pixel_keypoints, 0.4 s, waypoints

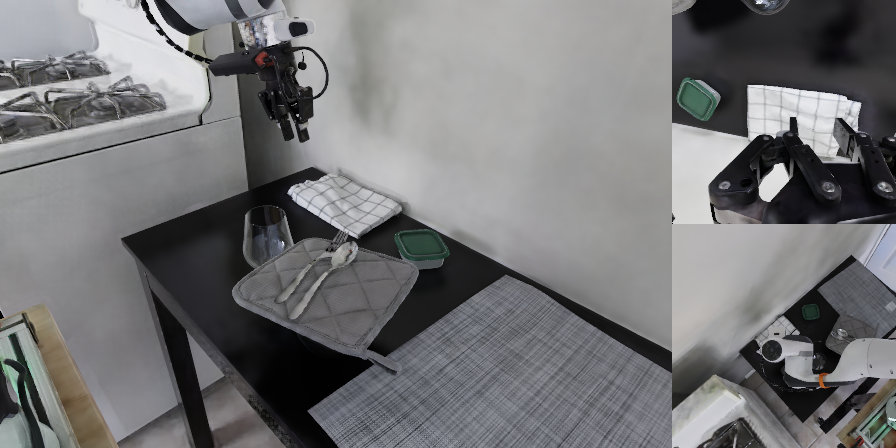R -79 -175 860, 23 86 46, -69 -19 70, 40. Camera 510, 2 -84 -55

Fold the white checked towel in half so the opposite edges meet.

R461314641490390628471391630
